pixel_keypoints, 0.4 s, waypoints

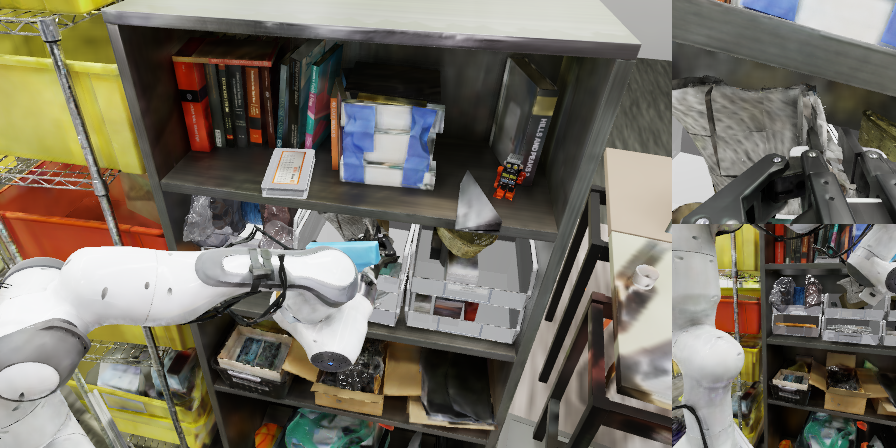R 81 18 1033, 26 -63 73, 93 -3 -35, 19. Camera 959, 0 -79 -61

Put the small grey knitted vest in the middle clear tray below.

R533555550540506547549505554
